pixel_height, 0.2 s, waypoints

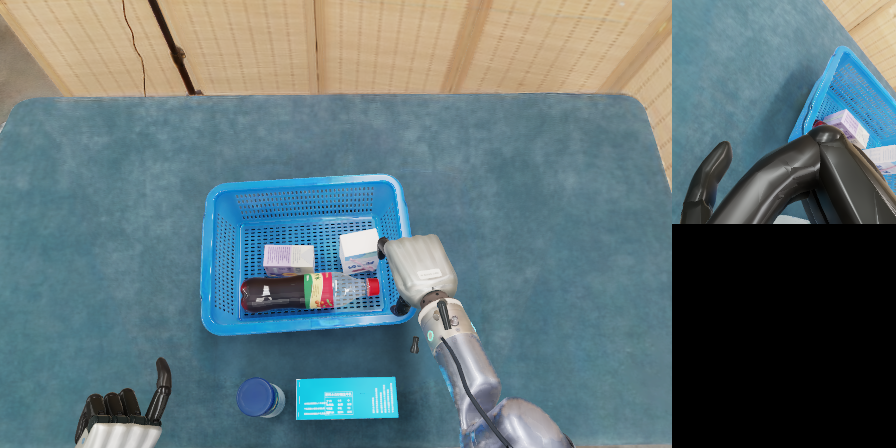R 85 702 196, -56 83 -7, -21 -6 98, 75, tips -38 81 124, -50 143 130, -45 78 79, -57 79 65, -69 78 49. L -262 649 44, 4 65 76, 70 -56 44, 85, tips 19 77 133, 33 148 137, 36 77 86, 48 79 70, 62 79 57. Camera 842, 0 92 39, 100 0 0

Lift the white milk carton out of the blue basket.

R383269147503500481499t500501499i500500500 L138384193500500500505i500499500
